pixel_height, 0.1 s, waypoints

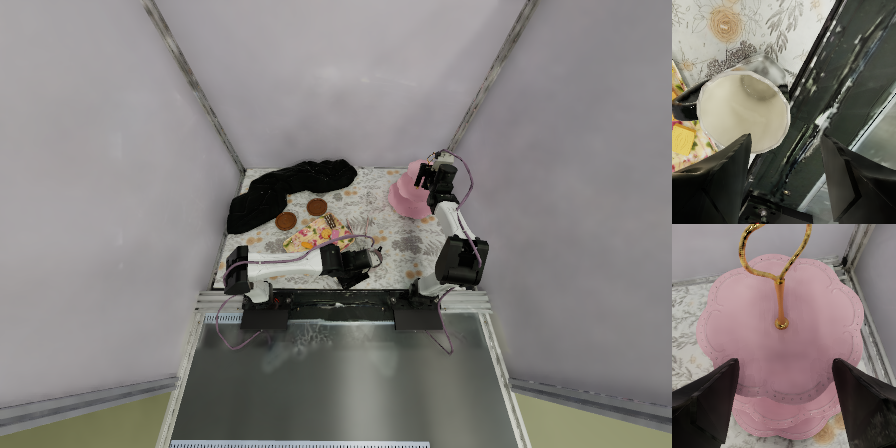R 384 716 636, 16 33 93, 99 0 -17, 74. L 28 811 231, 32 93 16, 43 1 -90, 54. Camera 961, -1 87 49, 100 2 0

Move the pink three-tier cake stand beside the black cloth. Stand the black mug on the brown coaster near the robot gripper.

R430172266506500499499 L347277149499500500499
